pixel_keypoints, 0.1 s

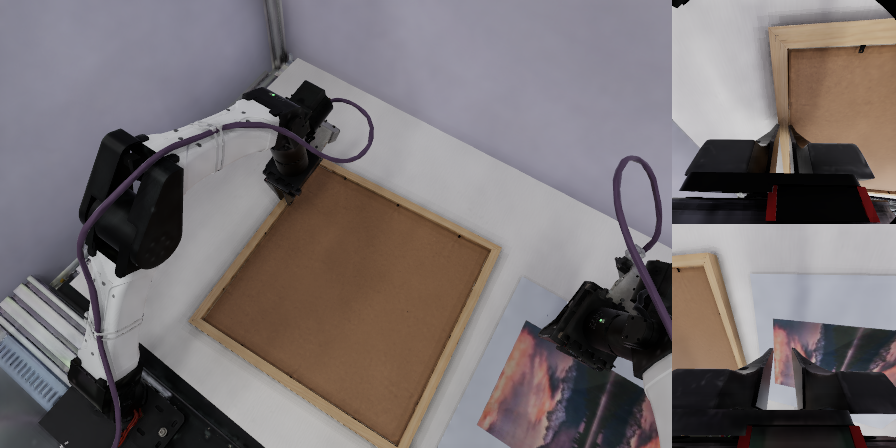R 349 178 681, 1 6 100, 82 57 -4, 31. L -95 -58 848, 3 27 96, 83 52 -17, 16. Camera 756, 0 -45 -89

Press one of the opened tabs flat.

R746666503691618501718648505 L446432516461474512453467510
